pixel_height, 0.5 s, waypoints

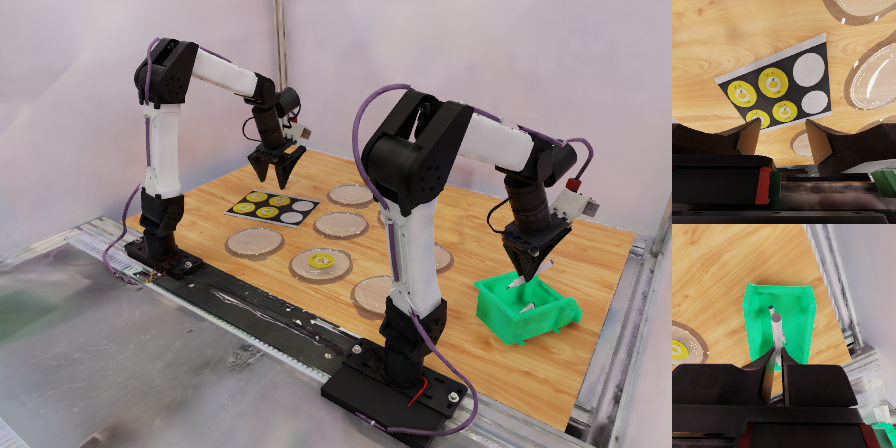R 345 509 739, 40 91 13, 41 -5 -91, 11. L -165 533 1202, 18 96 21, 77 -1 -64, 74. Camera 621, 0 49 87, 100 0 0

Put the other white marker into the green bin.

R532295060501501494493 L274180087499499498501
